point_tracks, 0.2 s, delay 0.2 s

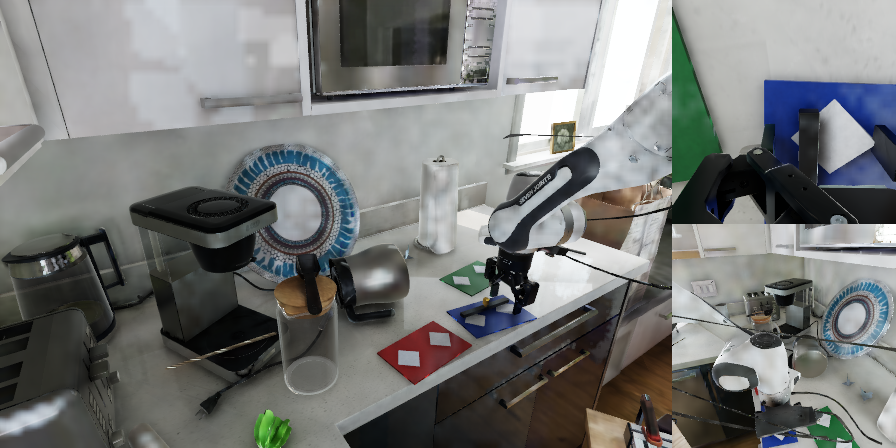R 428 201 951, 2 90 43, 38 39 -84, 72. Camera 576, -3 -92 -38
0: (513.4, 262.6, 0.899)
1: (491.4, 293.2, 0.990)
2: (519.1, 313.9, 0.912)

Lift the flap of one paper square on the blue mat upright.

0: (513.2, 257.0, 0.896)
1: (490.4, 287.4, 0.988)
2: (517.9, 308.3, 0.912)
